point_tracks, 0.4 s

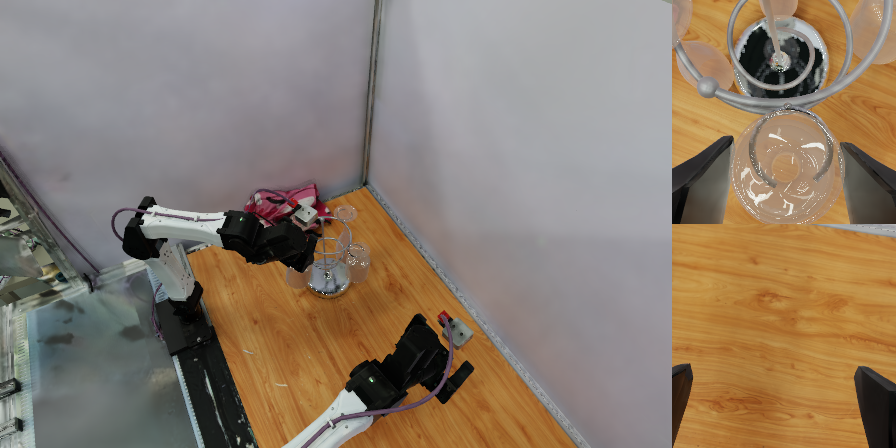R 219 287 902, 71 -7 71, 60 60 -54, 93. L -86 75 1124, 51 -10 85, 77 49 -41, 56. Camera 1174, 0 -65 -76
0: (406.2, 378.1, 0.817)
1: (420.9, 340.1, 0.932)
2: (459.7, 381.0, 0.872)
10: (274.3, 260.3, 1.021)
11: (314.1, 260.0, 1.108)
12: (292.7, 245.1, 1.139)

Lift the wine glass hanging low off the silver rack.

0: (406.2, 378.1, 0.817)
1: (421.0, 340.1, 0.932)
2: (459.7, 381.0, 0.872)
10: (268.6, 267.4, 1.008)
11: (303.6, 262.1, 1.102)
12: (293.5, 255.0, 1.117)
